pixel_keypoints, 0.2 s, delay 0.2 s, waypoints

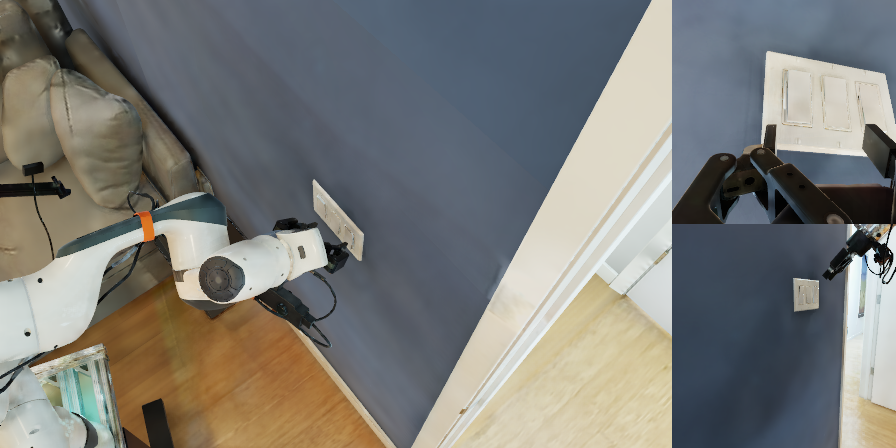R -15 26 1206, 45 -16 88, -80 -52 31, 70. Camera 1515, 0 -50 -87

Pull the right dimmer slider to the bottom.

R451541492504548492460503496
